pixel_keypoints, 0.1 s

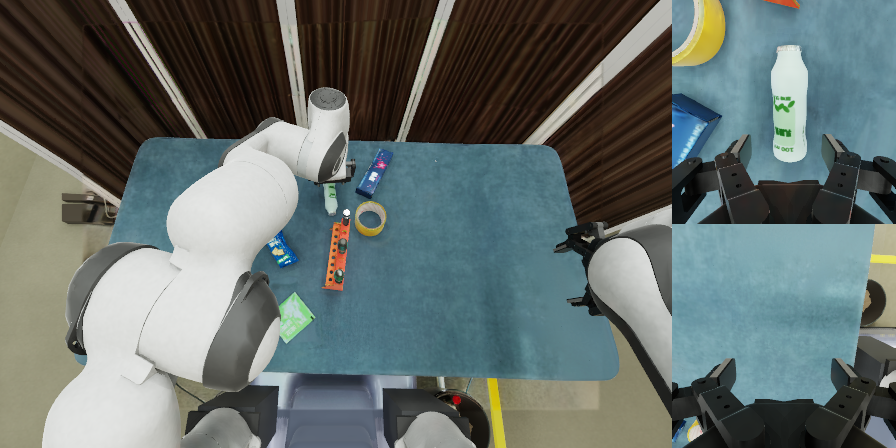R 421 93 549, 1 35 94, 1 94 -35, 85. L -16 -126 884, 0 35 94, -100 8 -3, 62. Camera 848, 0 -34 -94

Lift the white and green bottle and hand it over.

R788553500 L493410516481445515508441515
